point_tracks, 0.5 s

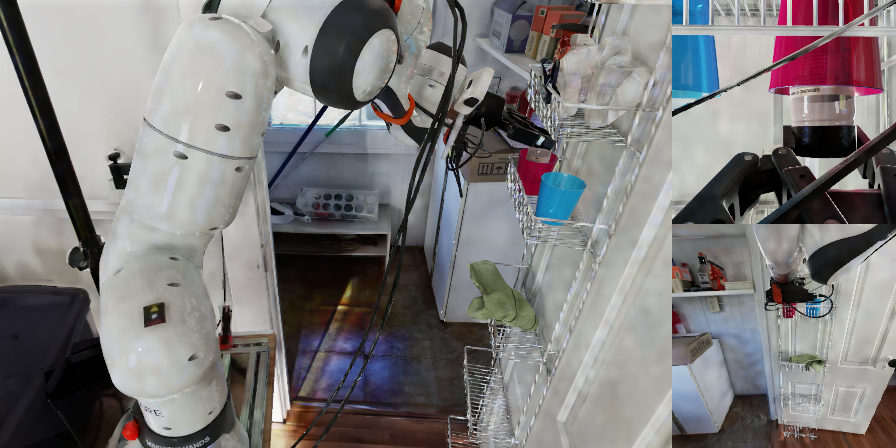R 430 -173 854, 91 41 4, 20 -52 83, 45. Camera 669, 1 -84 -54
0: (493.6, 114.5, 0.849)
1: (549.5, 145.2, 0.828)
2: (542.7, 133.9, 0.881)

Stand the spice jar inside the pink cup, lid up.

0: (492.8, 114.6, 0.852)
1: (545.2, 142.5, 0.850)
2: (542.6, 138.3, 0.870)
